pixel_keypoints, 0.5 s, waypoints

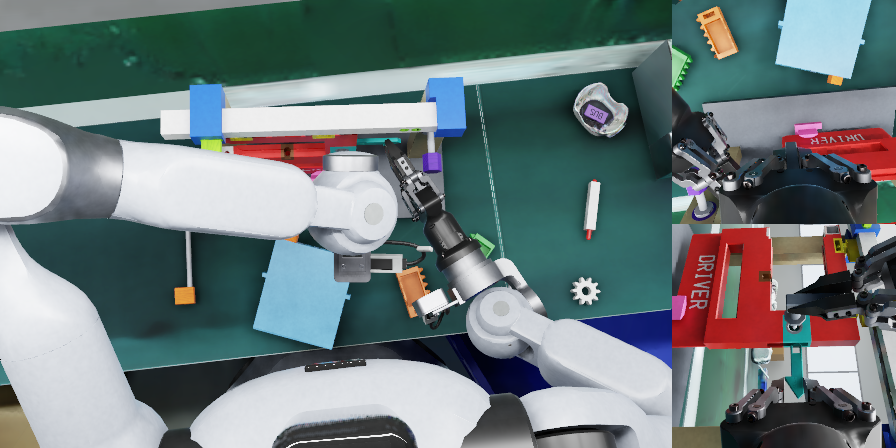R 77 -109 1119, -52 -84 14, 0 -17 -99, 21. L 16 -47 1104, 0 -11 99, -100 0 0, 13. Camera 1273, 0 -17 -99

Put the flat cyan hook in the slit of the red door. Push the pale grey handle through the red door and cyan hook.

R590491499544390491545385509 L513459500504450500518450500
